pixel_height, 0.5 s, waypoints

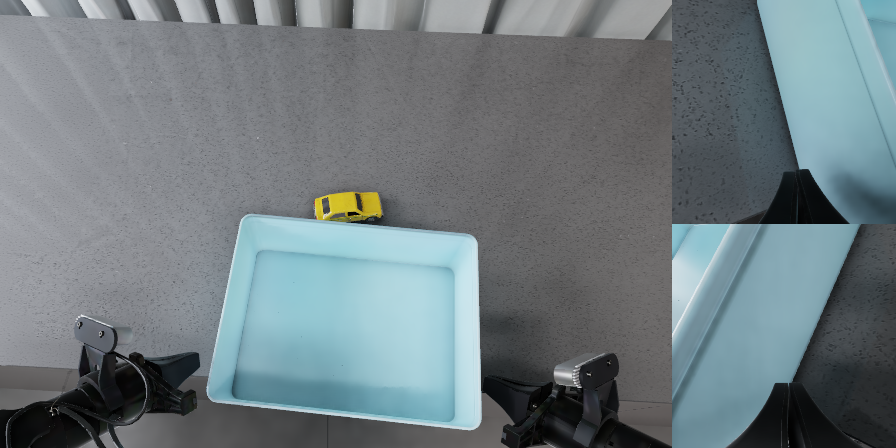R 199 635 70, -63 59 50, 77 55 32, 0. L -185 621 98, 58 65 49, 81 -51 -29, 0. Camera 686, 0 91 42, 100 0 0

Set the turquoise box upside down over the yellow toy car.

R485390048498505502500 L209360057502498490500
